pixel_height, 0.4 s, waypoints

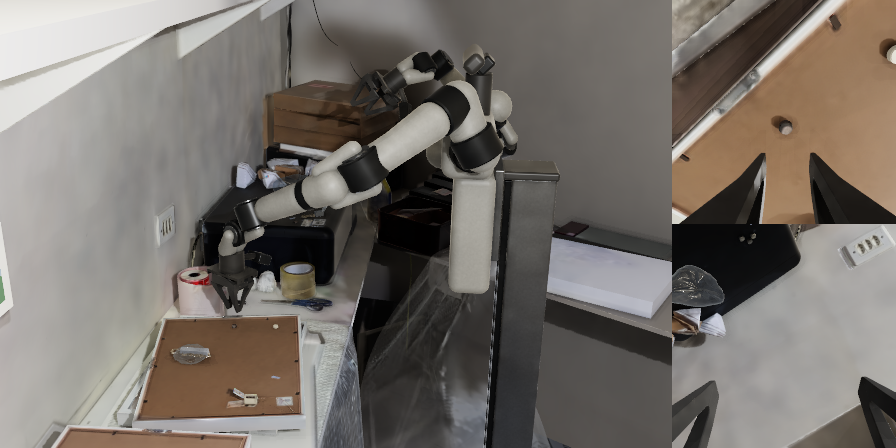R 68 423 2056, -78 62 8, -42 -43 -80, 90. L -233 794 1635, 0 100 0, 78 0 -62, 27. Camera 905, 0 34 94, 100 0 0

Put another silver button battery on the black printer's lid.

L234323068500499500501
